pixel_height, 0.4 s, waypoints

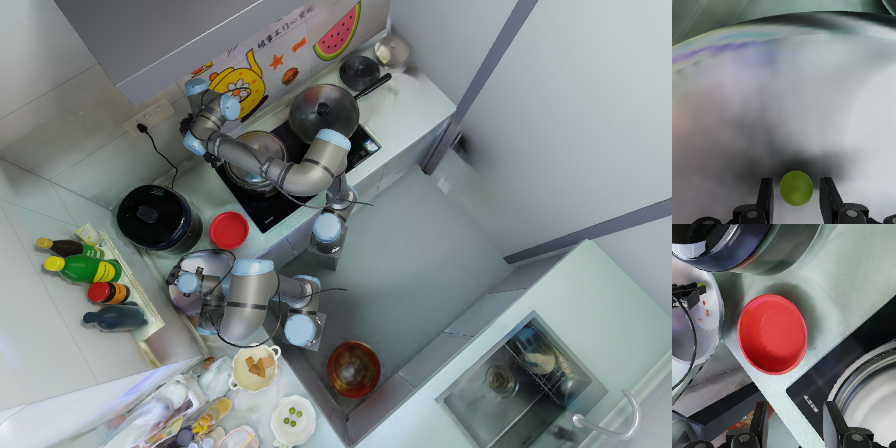R -478 1233 595, -5 88 -47, 10 47 87, 40. L -641 1550 156, -31 94 13, 37 0 93, 33. Camera 1582, 0 96 27, 100 0 0

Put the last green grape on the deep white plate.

R216162350500500500501 L195281024501500501501
